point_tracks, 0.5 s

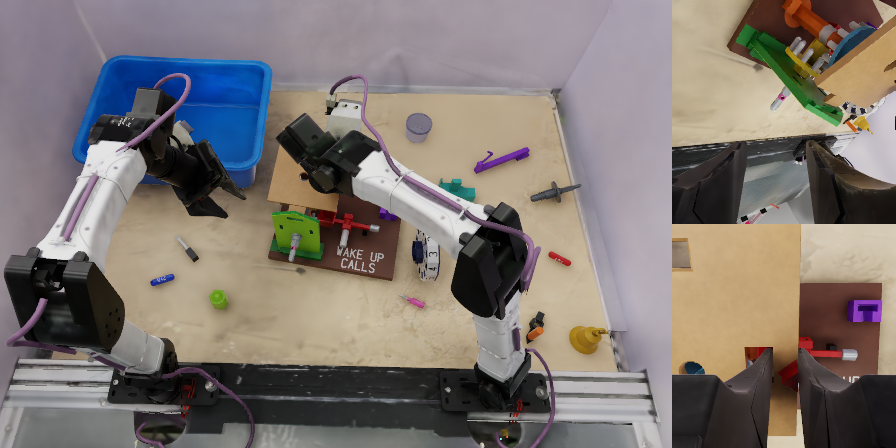R 4 -92 935, 13 -27 95, 98 17 -8, 17. L -193 -41 877, 44 23 87, 74 -64 -21, 44. Camera 963, 2 -47 -88
0: (329.5, 188.7, 0.820)
1: (328.7, 174.7, 0.936)
2: (347.6, 177.7, 0.933)
10: (181.4, 181.1, 0.773)
11: (241.5, 189.8, 0.870)
12: (217.1, 212.9, 0.884)

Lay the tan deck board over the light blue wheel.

0: (330.7, 189.4, 0.815)
1: (332.8, 176.2, 0.931)
2: (344.4, 178.2, 0.929)
10: (181.5, 181.1, 0.773)
11: (241.5, 189.6, 0.871)
12: (217.0, 212.9, 0.884)
